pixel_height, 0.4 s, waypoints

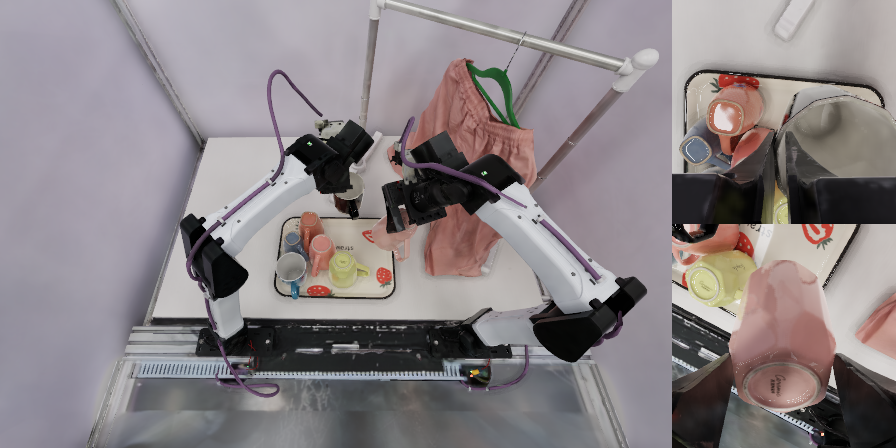R 138 599 340, -36 87 33, 89 21 40, 75. L -24 612 458, -5 78 63, 100 1 7, 6. Camera 856, -2 87 49, 100 3 0

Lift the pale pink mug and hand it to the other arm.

R420230256499494527459 L356188238497519502494
